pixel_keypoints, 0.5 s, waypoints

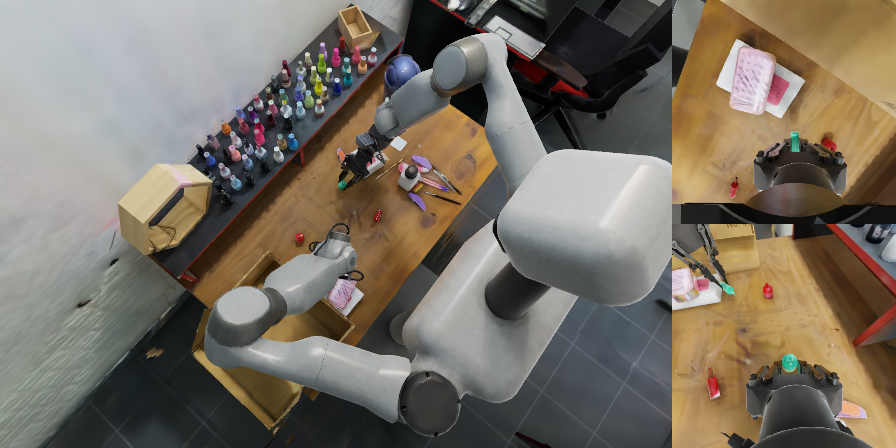R 22 -129 1382, -44 56 70, -61 -76 23, 29. L -34 90 1291, -10 7 99, -98 -19 -9, 15. Camera 1330, 0 -29 -96

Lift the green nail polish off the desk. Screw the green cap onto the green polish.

R520417437503457443498444441 L484545420484522426491524423
